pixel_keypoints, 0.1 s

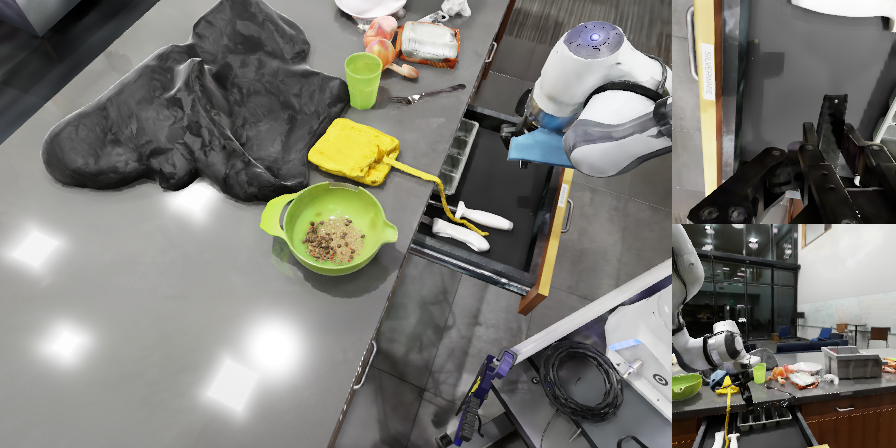R 399 -146 910, 14 31 94, -96 -19 20, 20. Camera 763, -1 -52 -86

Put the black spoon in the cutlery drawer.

R697394586684432579676428574
